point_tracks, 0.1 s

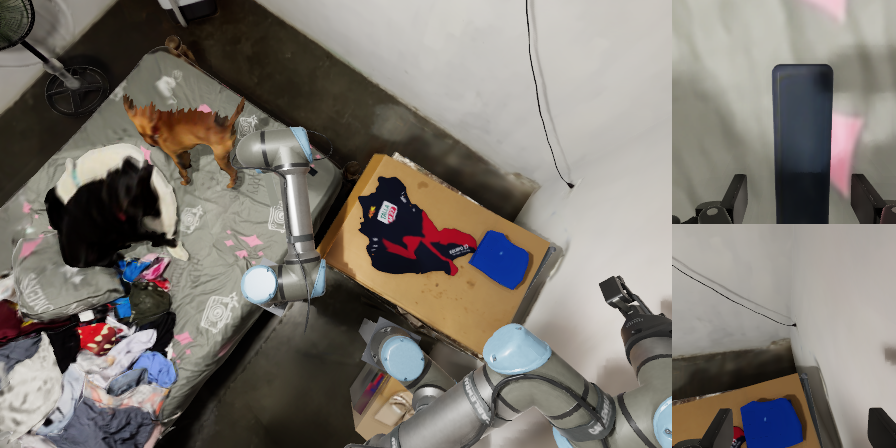R 547 134 608, 51 -32 80, 69 70 -16, 88. L -174 -306 1726, 0 22 98, 60 -78 17, 70. Camera 1635, 0 -22 -98
0: (652.6, 336.3, 0.512)
1: (611.8, 276.2, 0.616)
2: (661.4, 319.8, 0.599)
10: (299.8, 155.1, 1.609)
11: (307.7, 158.4, 1.734)
12: (296.9, 171.4, 1.719)

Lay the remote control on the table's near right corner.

0: (652.5, 336.3, 0.512)
1: (611.8, 276.1, 0.616)
2: (661.3, 319.8, 0.599)
10: (299.8, 155.3, 1.614)
11: (305.4, 161.4, 1.736)
12: (299.4, 168.7, 1.727)
